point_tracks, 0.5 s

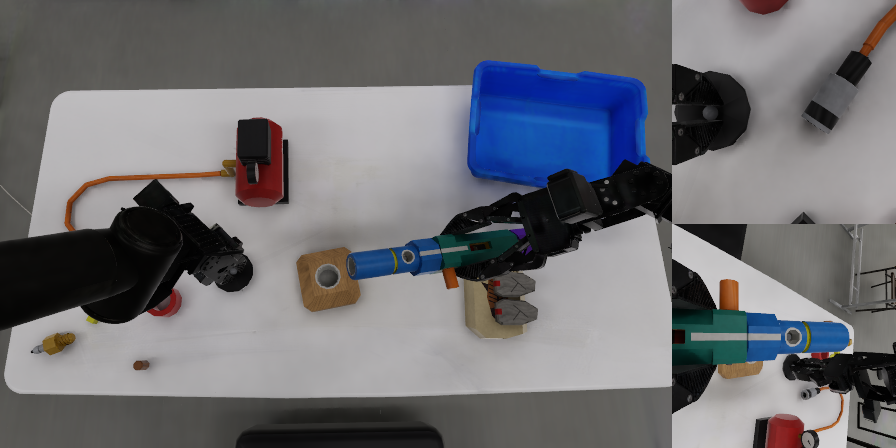R 167 42 658, -77 32 55, -20 -94 27, 46. L -188 83 835, 1 27 96, 70 -69 18, 13. Camera 849, -1 -27 -96
0: (538.3, 226.6, 0.593)
1: (459.3, 275.6, 0.650)
2: (446.9, 231.2, 0.667)
10: (214.3, 256.6, 0.719)
11: (238.6, 263.3, 0.838)
12: (225.1, 276.3, 0.832)

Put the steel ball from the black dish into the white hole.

0: (538.3, 226.7, 0.593)
1: (458.2, 271.9, 0.651)
2: (447.9, 234.8, 0.666)
10: (213.7, 256.6, 0.720)
11: (235.6, 265.7, 0.838)
12: (226.1, 274.9, 0.833)
